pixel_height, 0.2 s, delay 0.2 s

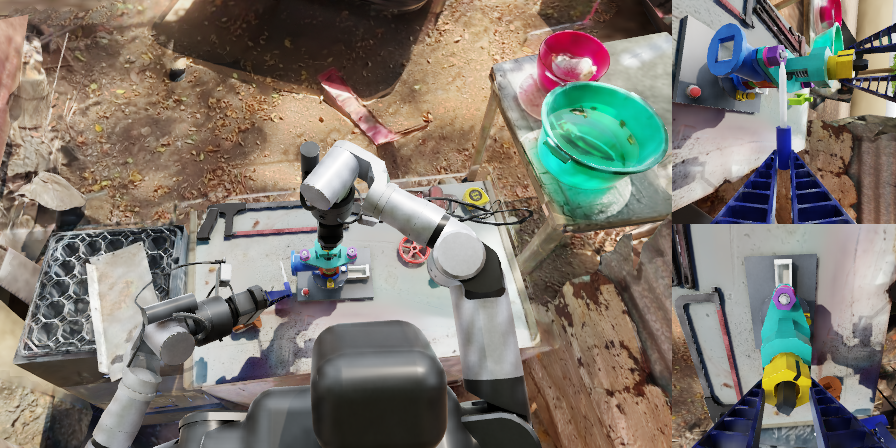R -36 944 421, -1 100 -1, 4 -1 -100, 38. L -132 974 301, 73 48 49, 48 -87 14, 13. Camera 1204, -1 90 44, 100 2 0

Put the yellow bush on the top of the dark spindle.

R327241258500500500486 L286293230500500500487
